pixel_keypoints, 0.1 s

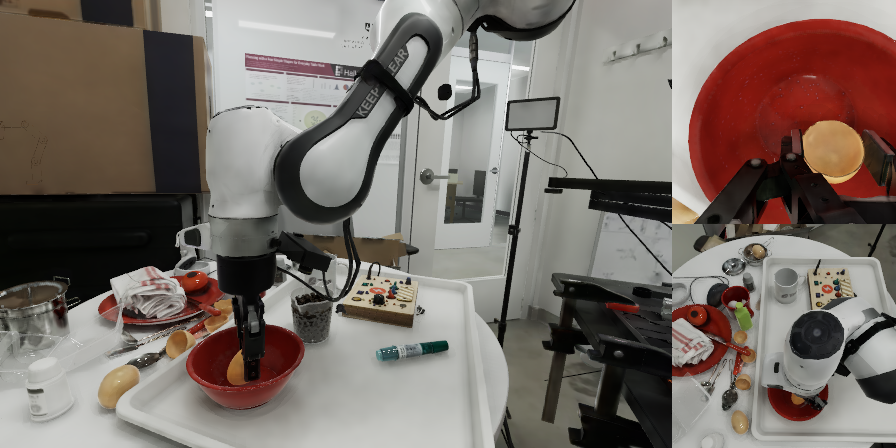R -123 197 460, -1 98 17, 38 16 -91, 42. Camera 336, 2 -98 -19

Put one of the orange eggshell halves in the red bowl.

R402599500403710467405724545
